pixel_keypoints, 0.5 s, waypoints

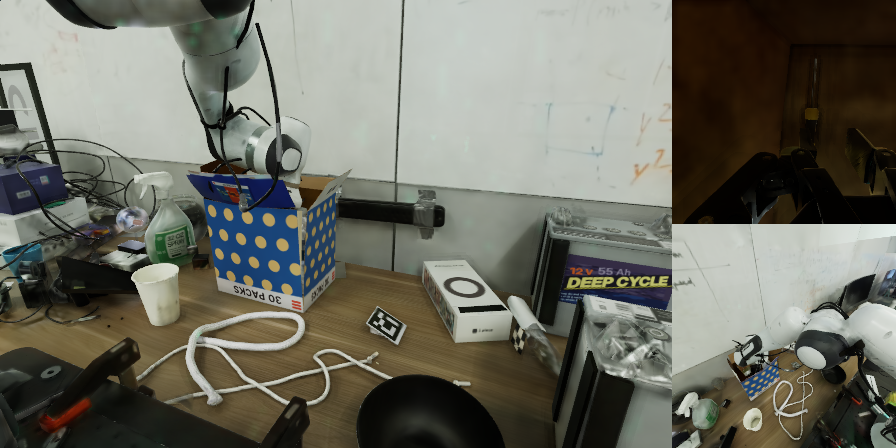R -189 100 871, -31 93 20, 33 -9 94, 28. Camera 451, -2 -94 -35

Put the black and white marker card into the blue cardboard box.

R427374414406454410419454423
